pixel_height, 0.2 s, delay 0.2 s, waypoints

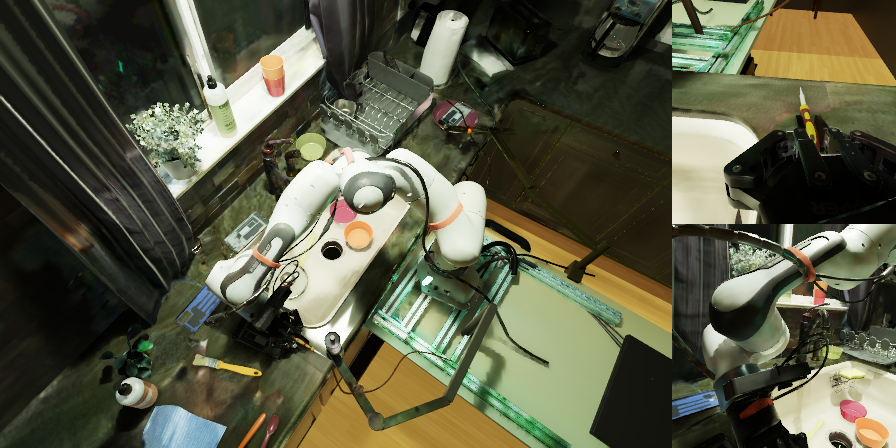R -99 1167 293, 73 53 -43, -50 -1 -86, 19. Camera 1182, 0 85 52, 100 0 0

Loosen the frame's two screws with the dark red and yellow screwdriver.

R304343018502498499481
